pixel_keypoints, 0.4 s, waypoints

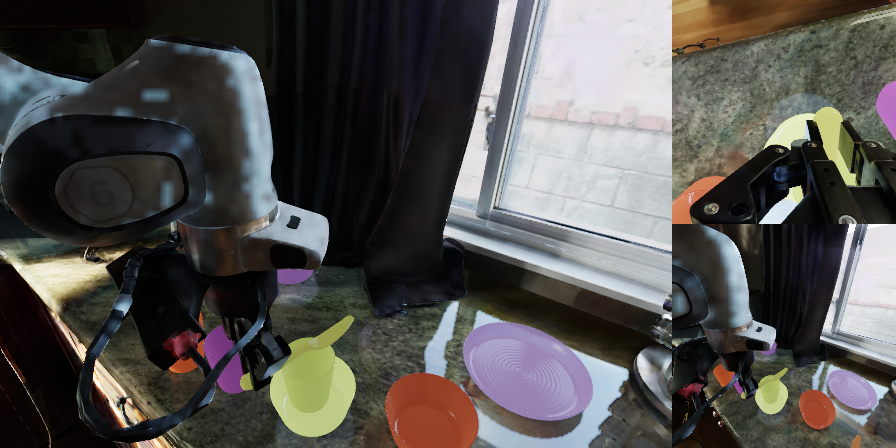R -93 172 430, 1 88 48, -63 -37 69, 21. Camera 491, 0 -88 -47

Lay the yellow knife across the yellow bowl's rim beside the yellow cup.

R459649476470776492460759460
